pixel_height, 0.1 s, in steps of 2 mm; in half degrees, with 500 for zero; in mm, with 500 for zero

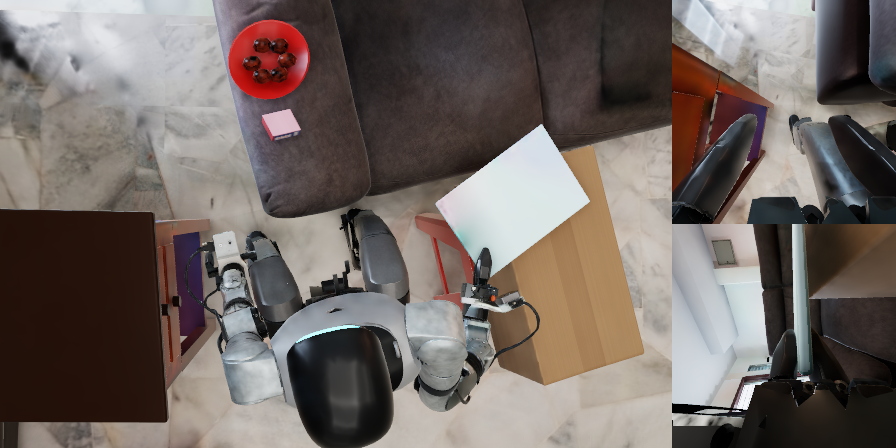R 347 1133 -77, 19 14 97, -2 99 -14, 8. L -182 1351 -72, -19 85 50, 97 9 22, 78. Camera 1898, 5 100 -2, 100 -5 0

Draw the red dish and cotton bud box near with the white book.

R489240394507492495492 L229245274
